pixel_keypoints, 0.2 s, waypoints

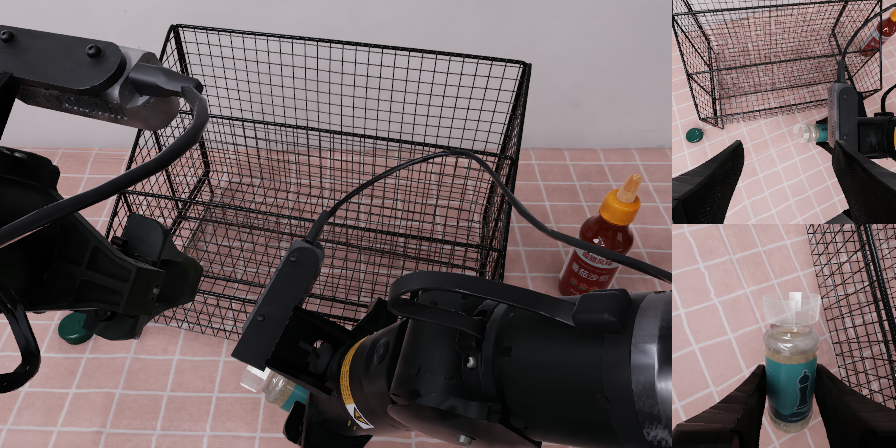R -15 142 451, -31 37 88, 40 -78 47, 36. L -119 22 320, 32 19 93, 90 25 -36, 70. Camera 510, -2 -69 -73

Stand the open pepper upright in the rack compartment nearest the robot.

R542722487431732477444699442 L108496499355587499235524500
